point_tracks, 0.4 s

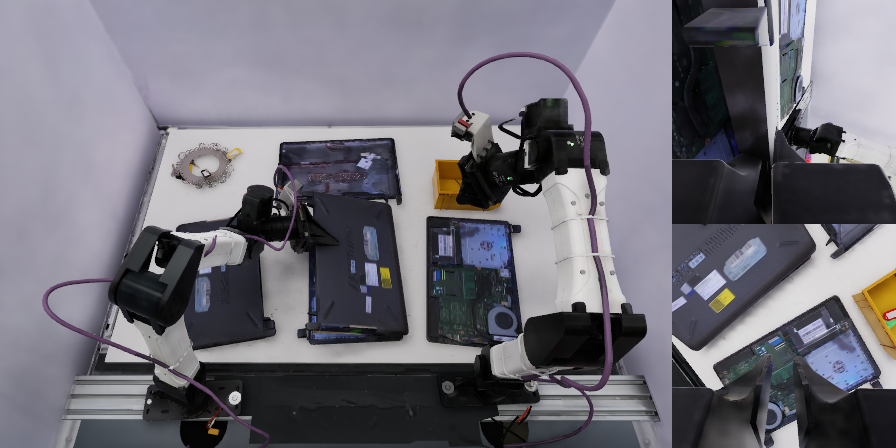R 240 -57 796, -55 4 83, 61 -66 44, 20. L -7 36 965, 91 -4 41, 34 -49 -80, 2. Camera 950, -3 -53 -85
0: (522.3, 185.7, 0.696)
1: (458.5, 200.1, 0.787)
2: (468.7, 186.7, 0.804)
10: (281.9, 242.9, 0.917)
11: (334.4, 237.7, 0.957)
12: (331.2, 242.1, 0.974)

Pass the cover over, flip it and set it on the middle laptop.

0: (522.3, 185.7, 0.696)
1: (458.5, 200.2, 0.787)
2: (468.7, 186.7, 0.804)
10: (281.1, 243.4, 0.916)
11: (334.2, 239.5, 0.953)
12: (331.5, 243.7, 0.969)
